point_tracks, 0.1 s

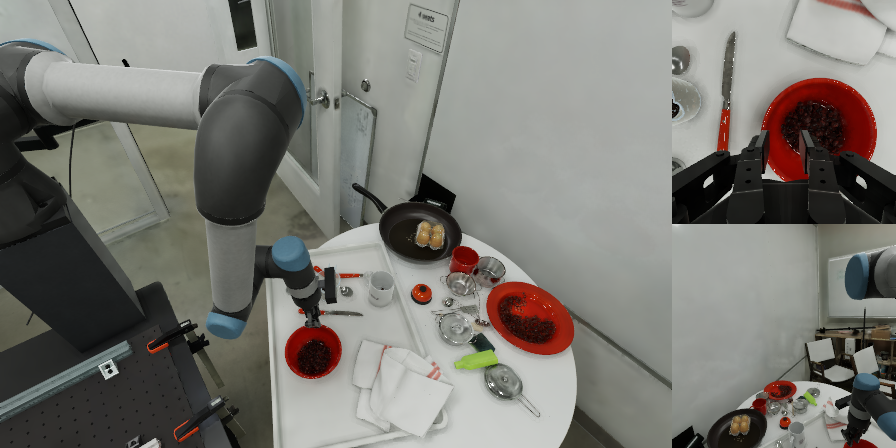R -55 258 964, 16 69 71, 4 71 -70, 28. Camera 1019, 0 -70 -71
0: (306.6, 293.5, 0.879)
1: (316.0, 309.8, 0.980)
2: (316.1, 325.3, 0.947)

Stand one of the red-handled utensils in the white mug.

0: (303.4, 289.7, 0.898)
1: (313.7, 306.2, 0.999)
2: (313.4, 321.3, 0.965)
